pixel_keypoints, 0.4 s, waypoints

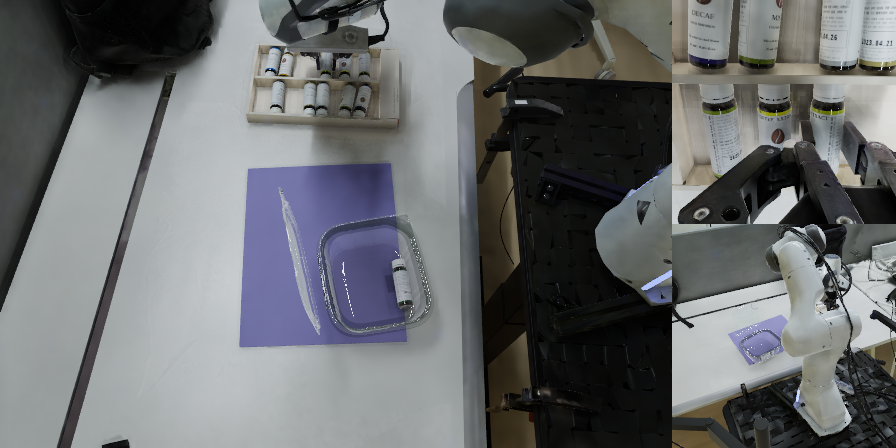R -19 -316 1083, 0 38 93, -100 -4 2, 22. Camera 842, 0 -46 -89

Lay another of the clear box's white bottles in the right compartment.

R489188490505256492476254492
